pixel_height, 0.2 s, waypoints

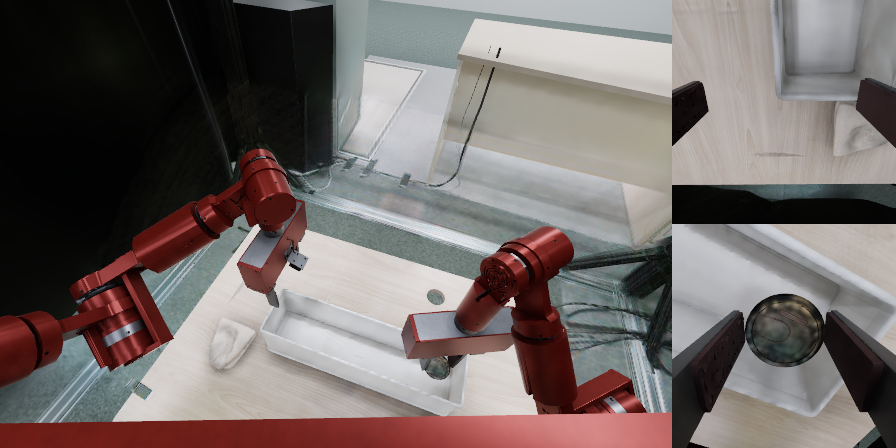R 191 616 200, -1 100 0, 100 1 9, 48. L -105 582 350, 0 100 0, -35 0 -94, 94. Base. Camera 727, 0 75 66, 100 0 0

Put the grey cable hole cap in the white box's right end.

R436363099500500500456 L285282146500500500501 B500500500
